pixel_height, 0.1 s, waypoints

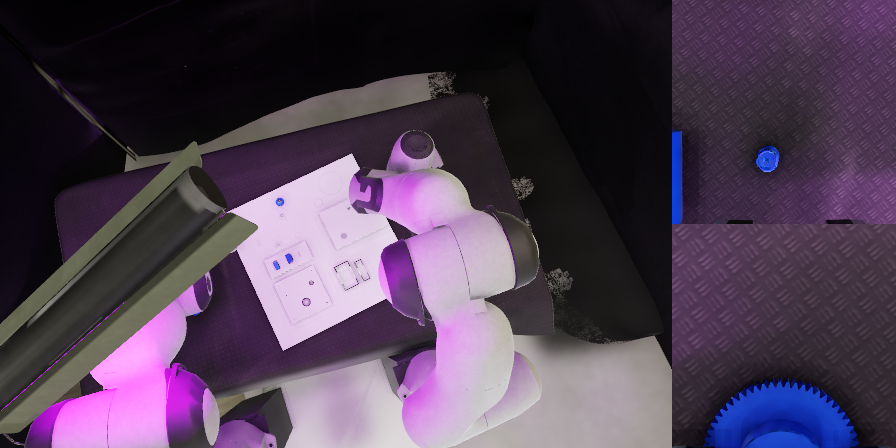R 166 1233 372, -1 100 0, 90 1 44, 50. L -324 1183 156, 1 100 0, 90 -1 44, 28. Camera 1257, 0 98 21, 100 0 0

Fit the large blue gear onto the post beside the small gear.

R399184024500500499501 L198265065499500500501
